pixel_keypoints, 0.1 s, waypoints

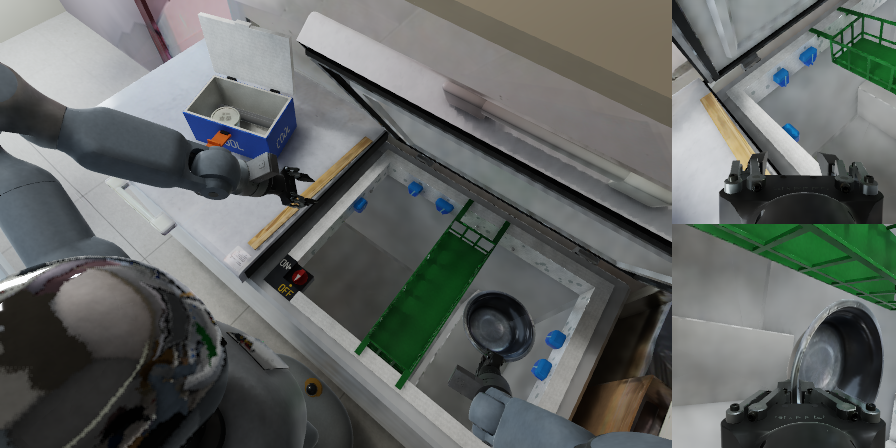R 401 340 951, 34 -9 94, 37 -90 -22, 9. L -59 -86 942, 60 5 80, 19 96 -21, 56. Camera 883, 0 -48 -88

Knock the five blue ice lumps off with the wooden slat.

R645726551641699544645690546 L445439512482465512472427515
